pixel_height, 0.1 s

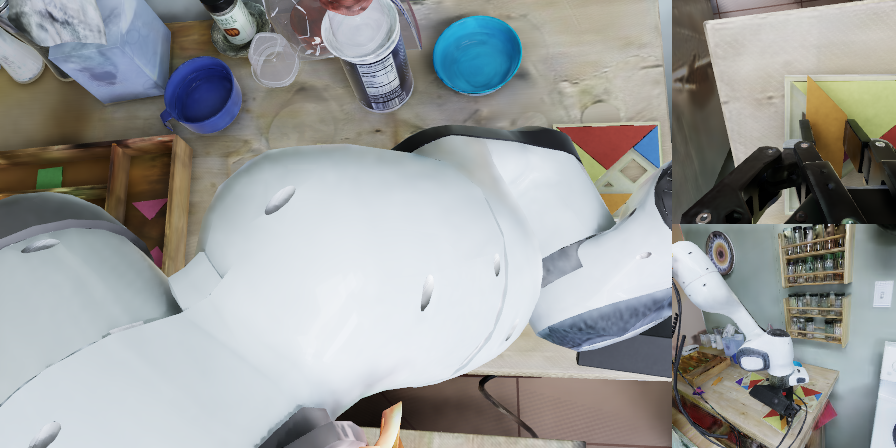R 139 825 153, -2 100 0, -98 -2 17, 28. Camera 856, -22 93 30, 97 23 0

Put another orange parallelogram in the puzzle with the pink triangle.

R631293029500500497490
